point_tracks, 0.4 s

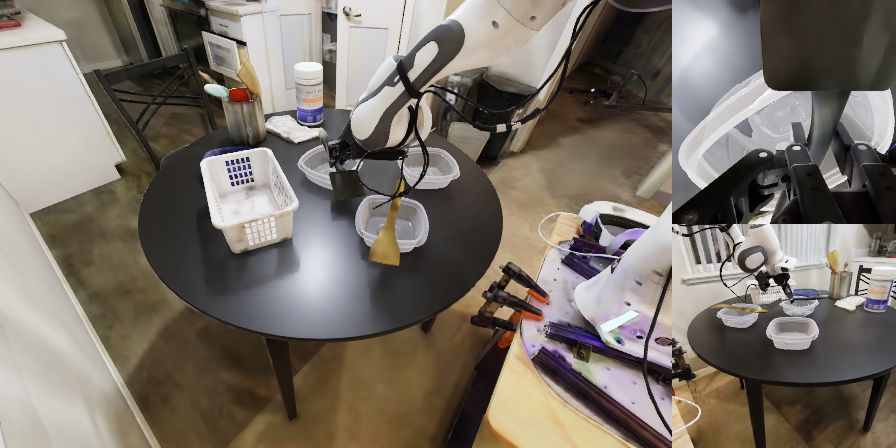R 2 -179 890, -42 44 80, -86 8 -50, 24. Camera 558, 2 -72 -69
0: (355.8, 135.7, 0.794)
1: (342.9, 163.2, 0.901)
2: (330.0, 162.8, 0.879)

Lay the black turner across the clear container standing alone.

0: (353.9, 135.3, 0.800)
1: (337.4, 161.9, 0.901)
2: (331.5, 161.7, 0.891)
